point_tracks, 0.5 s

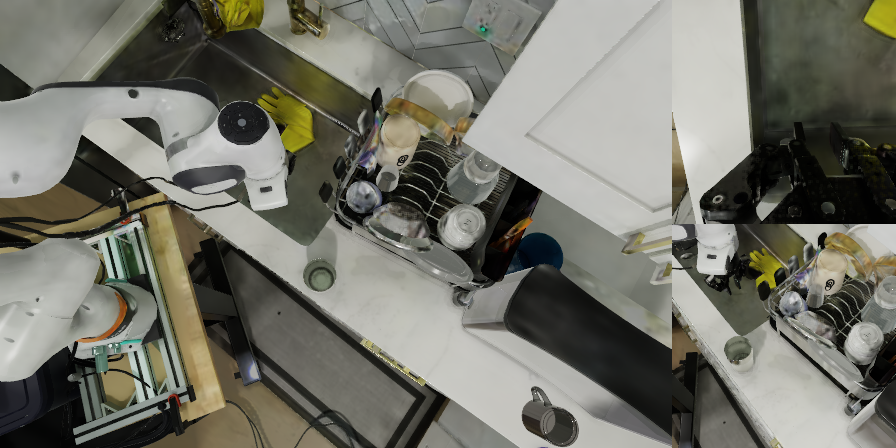R -127 -76 922, 0 20 98, 57 -81 16, 29. Camera 1171, 0 -23 -97
0: (269.7, 171.9, 0.804)
1: (271.8, 198.3, 0.918)
2: (285.0, 180.5, 0.926)

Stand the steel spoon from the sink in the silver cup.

0: (279.1, 153.9, 0.804)
1: (279.9, 184.2, 0.916)
2: (293.2, 166.6, 0.926)
